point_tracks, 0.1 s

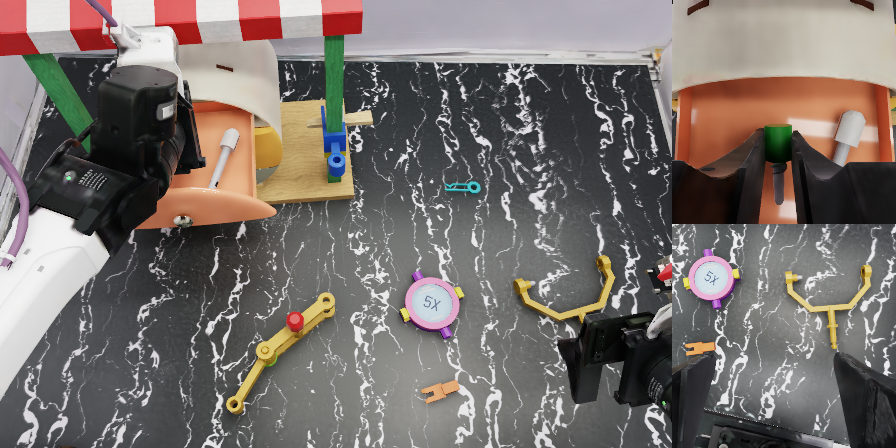R 292 119 631, -15 -47 87, 98 -16 8, 89. L -196 -111 731, -7 -52 85, 100 -8 3, 18. Camera 853, 0 -44 -90
0: (684.4, 421.8, 0.527)
1: (561.3, 345.0, 0.626)
2: (658.1, 327.1, 0.635)
10: (159.6, 178.2, 0.629)
11: (193.2, 132.8, 0.732)
12: (162.0, 135.0, 0.731)

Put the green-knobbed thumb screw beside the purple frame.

0: (684.2, 421.6, 0.527)
1: (561.1, 344.9, 0.626)
2: (658.0, 327.0, 0.636)
10: (153.4, 164.8, 0.606)
11: (181.0, 120.0, 0.709)
12: (164.2, 121.3, 0.708)
